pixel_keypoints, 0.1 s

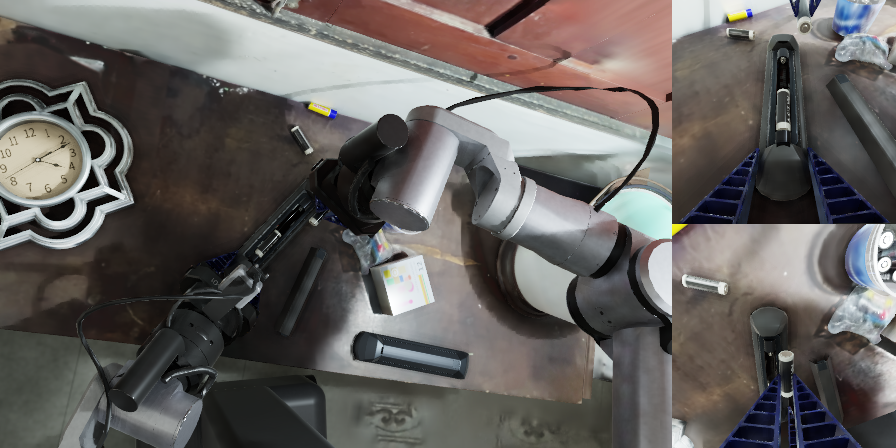R -18 -19 827, -34 9 94, 70 69 18, 13. L -140 66 850, 34 -54 77, 70 69 18, 50. Camera 866, 33 -9 -94

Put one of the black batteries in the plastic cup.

R542459495505468497514482494 L370640501417573497404554506
